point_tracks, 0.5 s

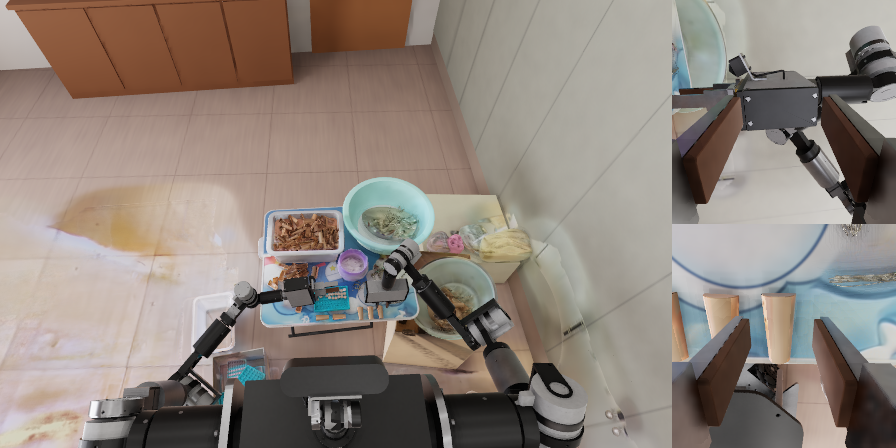R 168 297 1394, -1 57 82, 100 -6 5, 30. L -4 216 1308, 99 -16 -1, -10 -55 -83, 39. Camera 1357, 1 -57 -82
0: (385.7, 291.2, 1.295)
1: (375.1, 305.6, 1.392)
2: (388.8, 304.7, 1.395)
10: (300.4, 292.3, 1.310)
11: (333.9, 283.2, 1.284)
12: (335.7, 290.4, 1.333)

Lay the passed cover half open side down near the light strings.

0: (385.4, 290.9, 1.293)
1: (375.1, 305.4, 1.391)
2: (388.4, 304.5, 1.393)
10: (300.5, 292.1, 1.309)
11: (334.0, 283.0, 1.283)
12: (335.8, 290.2, 1.332)
